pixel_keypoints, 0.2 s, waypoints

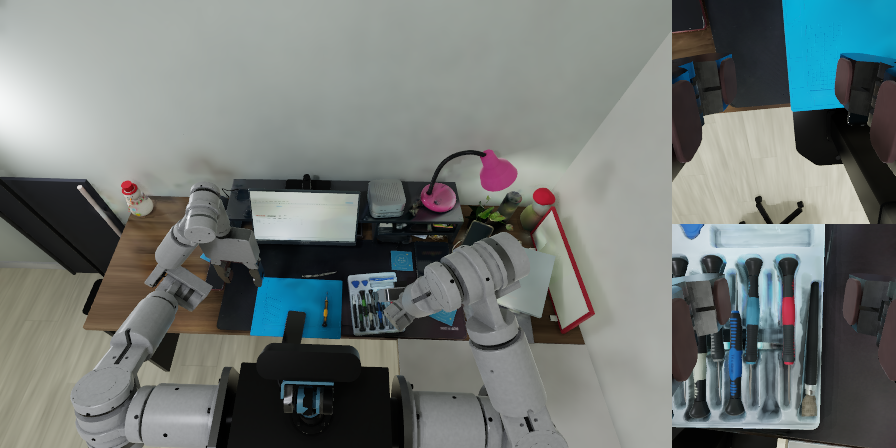R 206 264 1382, -5 21 98, 100 -3 6, 101. L -303 182 1239, -1 57 82, 99 14 -8, 92. Camera 1334, 1 -57 -82

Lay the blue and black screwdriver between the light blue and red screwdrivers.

R561607492542611493567610491 L401556500426586500392578500
